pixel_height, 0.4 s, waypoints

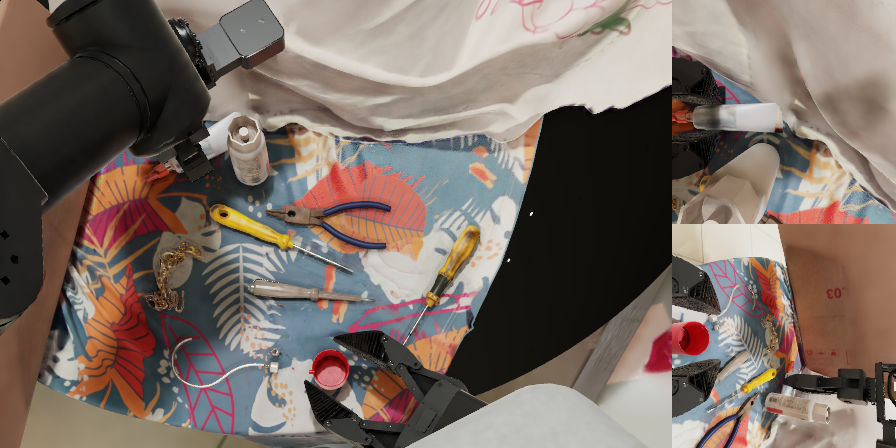R -8 1022 119, -75 42 50, 56 1 83, 45. L -156 1073 350, 5 100 3, 52 0 -85, 24. Camera 1088, 0 97 25, 100 0 0

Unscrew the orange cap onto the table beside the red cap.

R341351080466515537484 L164151077505475498494
